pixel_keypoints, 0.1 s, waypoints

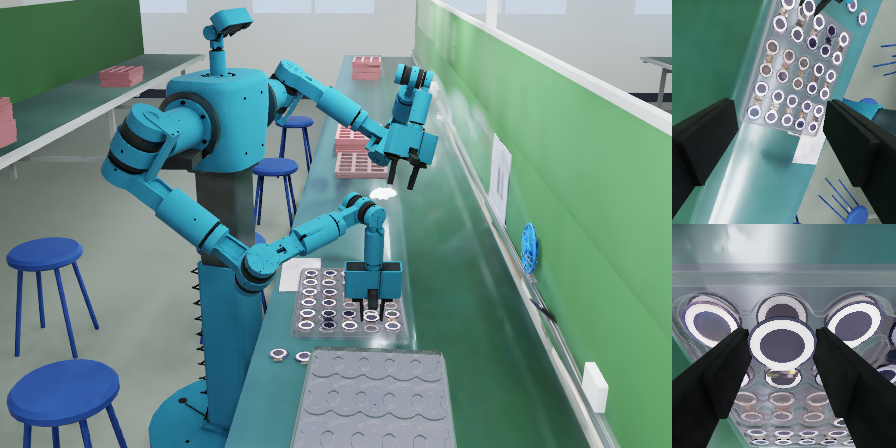R 92 236 1825, 0 85 53, -100 -1 1, 42. L 185 -118 2002, -25 97 4, -90 -22 -39, 58. Camera 900, 0 -94 -34

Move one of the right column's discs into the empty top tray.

R537558492546614492525614492 L575380499554436500574444498
